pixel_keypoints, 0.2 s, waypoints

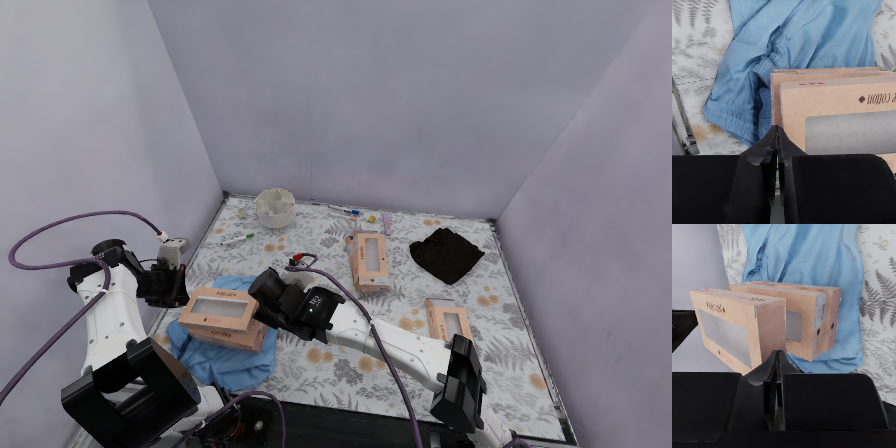R -186 212 648, -52 8 85, 73 56 39, 0. L -379 191 676, 21 24 95, 97 5 -22, 0. Camera 805, 3 -66 -75

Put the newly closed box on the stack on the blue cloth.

R436656536417634529424639529 L319625532364622522359620524
